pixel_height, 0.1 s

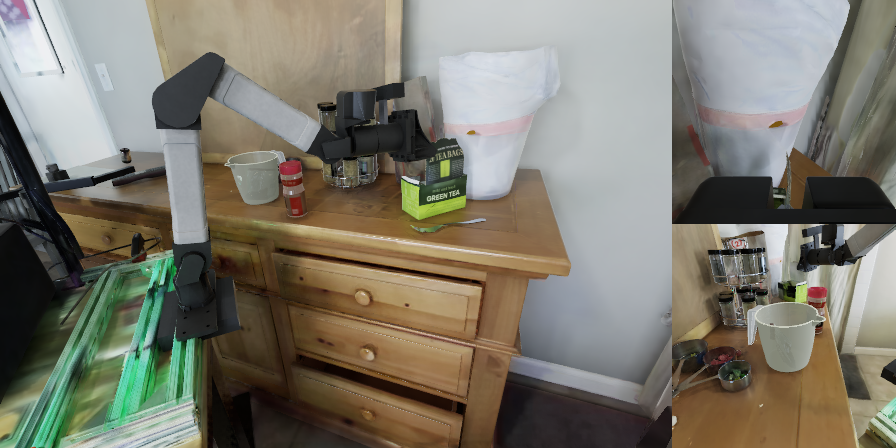R 193 210 705, 92 6 38, 38 -17 -91, 0. Camera 355, -4 46 89, 100 8 0

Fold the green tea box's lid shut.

R428157141499499503499
